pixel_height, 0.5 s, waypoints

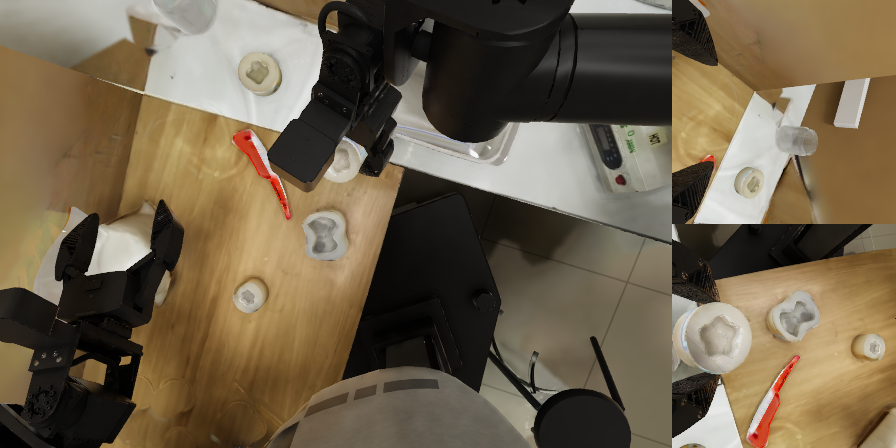R -64 576 30, -21 91 -35, -85 1 53, 65. L -333 502 -34, -16 60 78, 98 1 19, 92. Camera 700, -12 99 -11, 99 12 0

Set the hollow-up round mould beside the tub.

R320167091478510516459
